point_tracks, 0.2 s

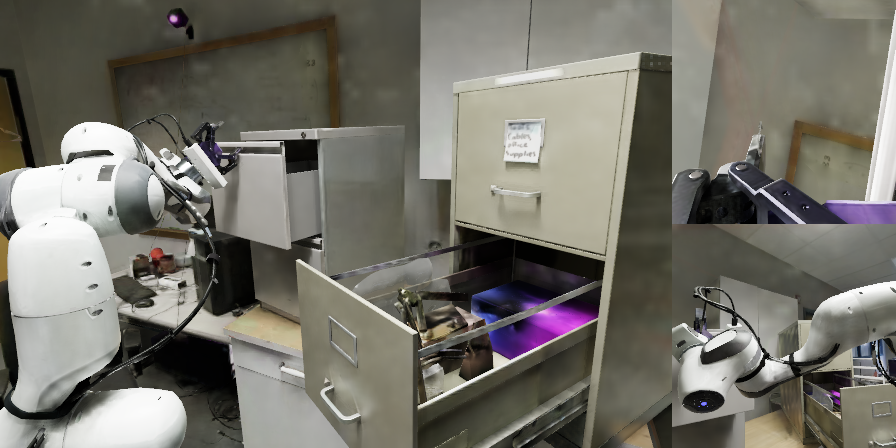R -308 -265 1150, 54 -70 46, 41 70 58, 83. Camera 674, -4 -97 -23
0: (203.5, 159.8, 1.095)
1: (221.7, 119.4, 1.120)
2: (241.7, 148.6, 1.180)

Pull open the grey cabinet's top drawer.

0: (174.1, 159.6, 1.030)
1: (192.9, 116.0, 1.053)
2: (216.1, 146.5, 1.114)
